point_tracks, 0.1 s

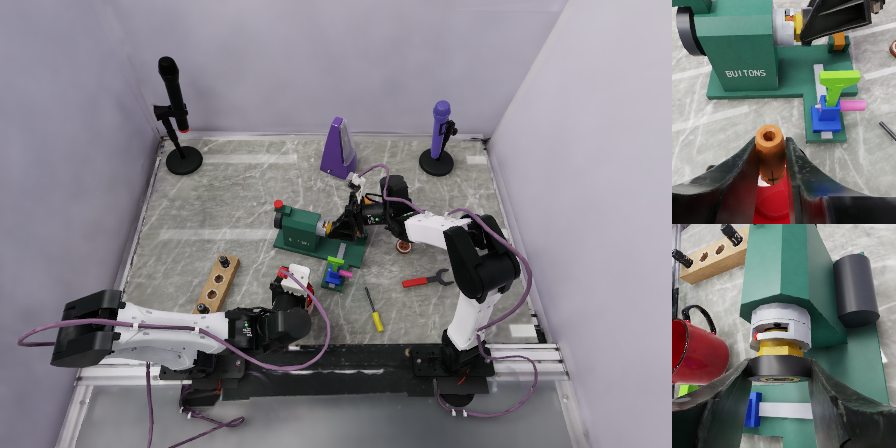R -3 10 993, -96 6 27, 20 -52 83, 46. L -88 132 875, 23 -69 69, 97 25 -6, 22. Camera 978, 3 -51 -86
0: (379.0, 225.2, 0.961)
1: (332.2, 234.6, 0.966)
2: (337.2, 221.5, 1.020)
10: (282.2, 323.8, 0.792)
11: (307.2, 281.9, 0.874)
12: (290.2, 277.3, 0.877)

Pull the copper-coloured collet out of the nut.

0: (375.9, 224.1, 0.958)
1: (330.8, 228.9, 0.982)
2: (332.3, 224.7, 0.998)
10: (282.2, 323.8, 0.792)
11: (302.8, 280.7, 0.874)
12: (294.7, 278.5, 0.876)
